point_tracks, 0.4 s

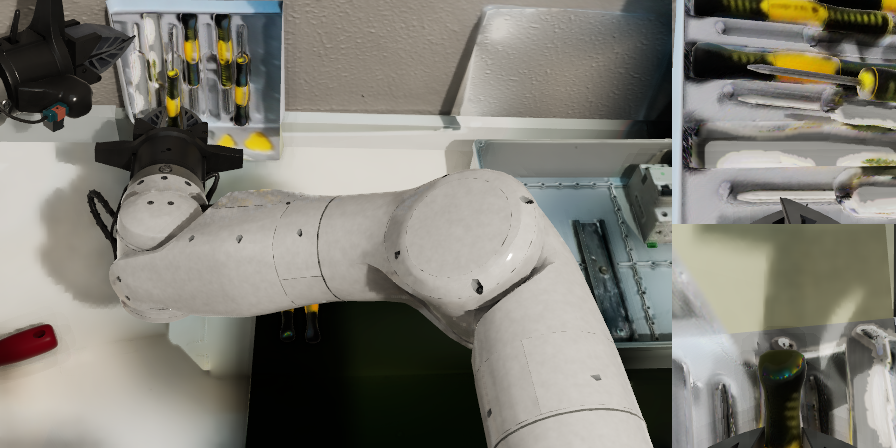R -179 -126 1003, -10 -60 80, -99 -3 -15, 14. L -221 -192 944, 61 -40 68, -16 78 61, 0. Camera 922, 9 -50 -86
0: (168.5, 168.8, 0.907)
1: (188.8, 110.1, 1.006)
2: (157.5, 108.4, 1.000)
10: (24.8, 72.2, 0.862)
11: (122.6, 47.2, 0.950)
12: (123.0, 29.8, 0.937)

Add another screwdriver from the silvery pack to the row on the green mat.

0: (168.5, 175.7, 0.901)
1: (182.4, 115.6, 0.998)
2: (163.8, 114.7, 0.995)
10: (25.4, 73.2, 0.862)
11: (122.5, 47.4, 0.949)
12: (122.9, 29.8, 0.937)
